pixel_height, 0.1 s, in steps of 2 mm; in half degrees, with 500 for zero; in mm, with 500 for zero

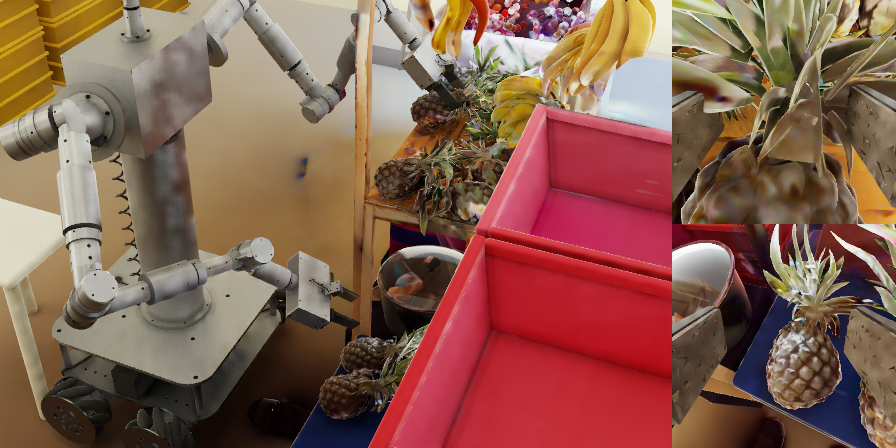R 33 1239 1368, 77 61 16, 2 23 -97, 63. L 298 961 1831, 65 71 -27, -40 1 -92, 62. Camera 1849, 0 59 81, 100 0 0

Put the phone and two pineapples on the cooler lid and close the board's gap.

R351310305500500500499 L458098443499500501458
